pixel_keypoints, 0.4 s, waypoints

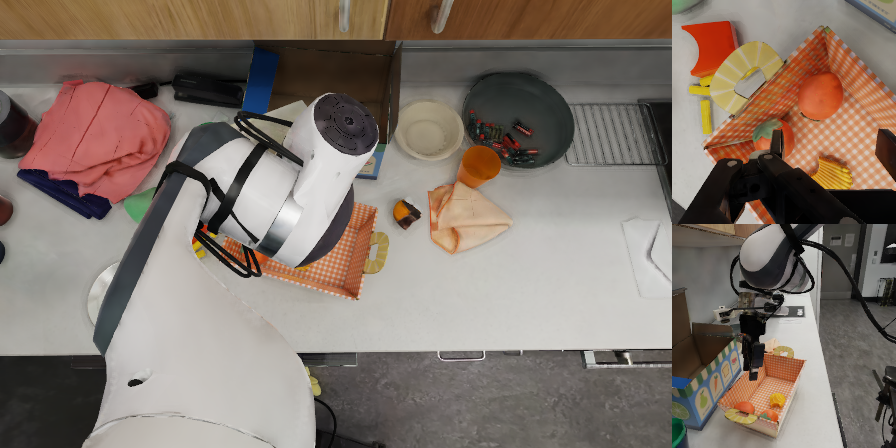R -108 -35 685, -35 18 92, 82 -42 39, 70. Camera 795, 1 -30 -95

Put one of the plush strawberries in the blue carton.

R457444551416507514456486530
